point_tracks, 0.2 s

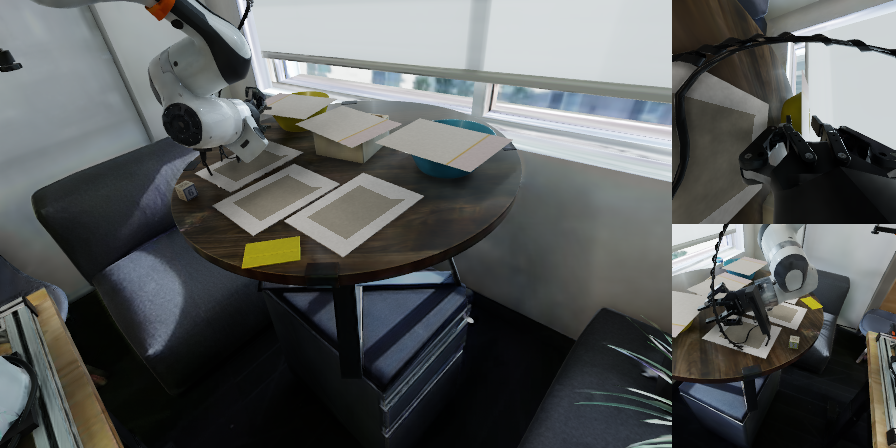R -176 -269 905, 22 -31 93, 10 -94 -34, 42. Camera 382, -11 -79 -60
0: (244.5, 119.3, 0.794)
1: (265.6, 129.9, 0.915)
2: (266.4, 104.6, 0.895)

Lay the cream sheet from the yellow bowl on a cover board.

0: (245.9, 118.4, 0.795)
1: (267.2, 128.6, 0.917)
2: (267.7, 103.1, 0.895)
